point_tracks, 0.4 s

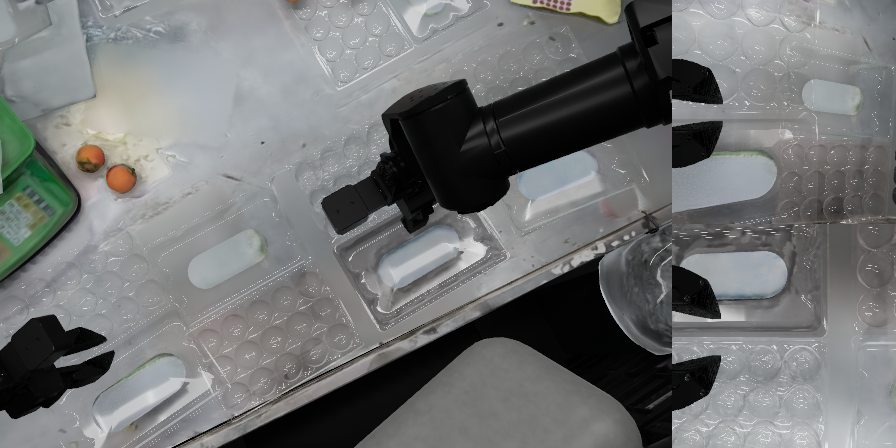R 96 -25 993, -2 22 98, -50 -85 18, 37. L -332 178 920, 37 -7 92, 57 81 -17, 16. Camera 1025, 0 -20 -98
0: (409.1, 186.5, 0.876)
1: (408.2, 223.7, 0.988)
2: (388.9, 192.4, 0.998)
10: (35.8, 372.6, 0.809)
11: (109.8, 359.2, 0.917)
12: (97.1, 338.1, 0.923)

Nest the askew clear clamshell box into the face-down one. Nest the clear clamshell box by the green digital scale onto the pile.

0: (410.6, 181.1, 0.849)
1: (409.2, 219.8, 0.962)
2: (389.1, 187.5, 0.971)
10: (35.6, 372.7, 0.809)
11: (106.9, 354.6, 0.919)
12: (99.8, 342.8, 0.922)
